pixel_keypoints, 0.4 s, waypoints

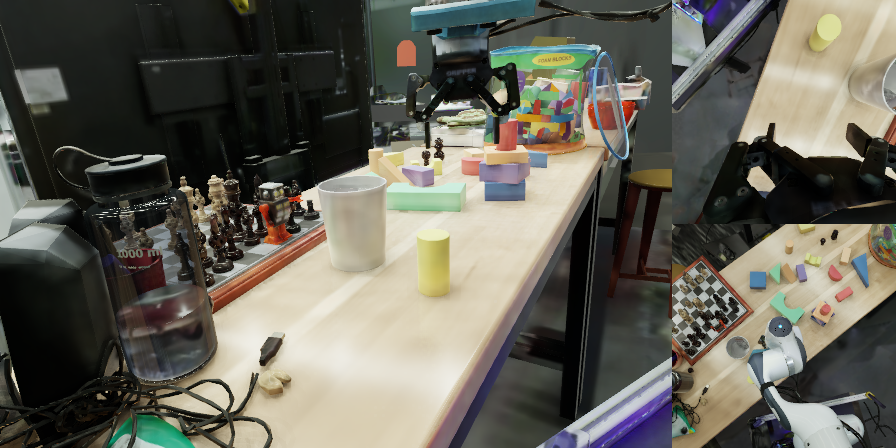R 178 -109 609, 8 98 19, -97 3 26, 88. Camera 263, -11 -94 -32

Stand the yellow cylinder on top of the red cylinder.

R592292265643450297549454311
